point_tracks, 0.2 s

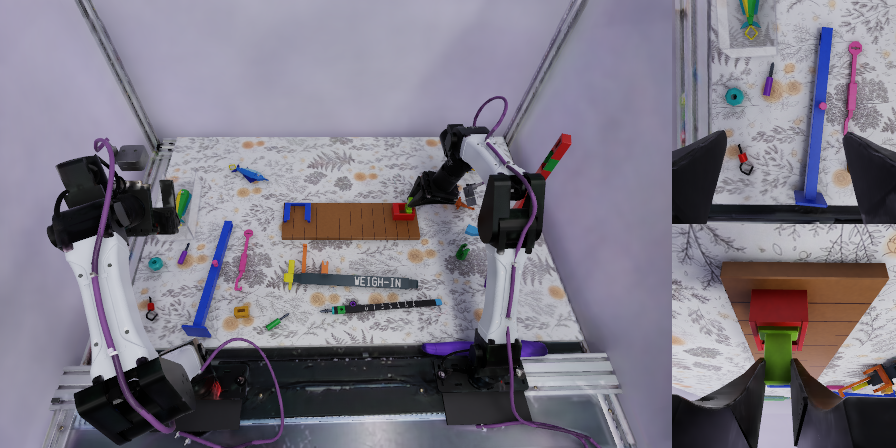R 213 -62 1050, -30 55 78, 1 82 -57, 19. L -368 -10 770, -4 -21 98, 100 -2 4, 88. Camera 899, 2 -57 -82
0: (435.9, 172.9, 0.956)
1: (413.0, 195.9, 1.061)
2: (414.8, 207.2, 1.039)
10: (122.6, 233.4, 0.653)
11: (179.8, 218.7, 0.772)
12: (125.3, 219.7, 0.768)

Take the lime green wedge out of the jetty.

0: (437.9, 167.5, 0.940)
1: (414.8, 194.1, 1.039)
2: (415.8, 199.9, 1.028)
10: (122.8, 233.5, 0.653)
11: (180.0, 218.9, 0.772)
12: (125.4, 219.8, 0.768)
